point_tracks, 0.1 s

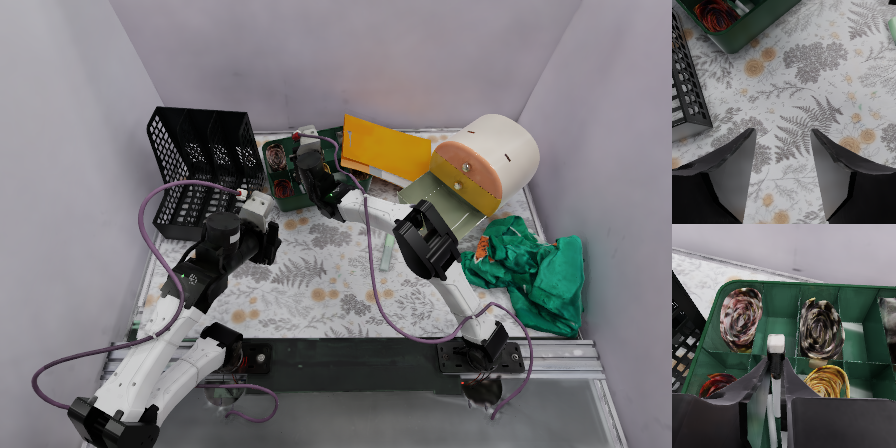R -95 -184 1040, -31 -70 64, 95 -27 16, 9. L -153 29 854, 39 -42 82, 90 37 -25, 45. Camera 955, -2 -52 -86
0: (313.6, 185.8, 0.963)
1: (297.1, 159.8, 1.038)
2: (307.1, 157.3, 1.042)
10: (237.6, 262.8, 0.756)
11: (281.6, 242.0, 0.846)
12: (257.5, 231.4, 0.862)

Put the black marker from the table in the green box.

0: (312.9, 195.8, 0.993)
1: (298.8, 168.0, 1.065)
2: (305.5, 166.5, 1.069)
10: (237.6, 262.9, 0.756)
11: (281.8, 242.1, 0.846)
12: (257.4, 231.4, 0.862)
